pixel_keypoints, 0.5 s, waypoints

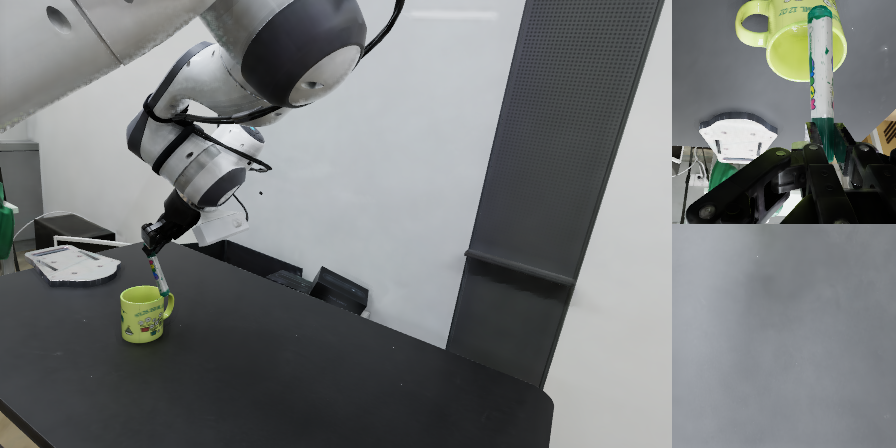R -378 49 869, -66 63 41, -37 20 -91, 16. Camera 549, 13 -95 -28

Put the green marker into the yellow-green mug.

R341474508309522495303525512
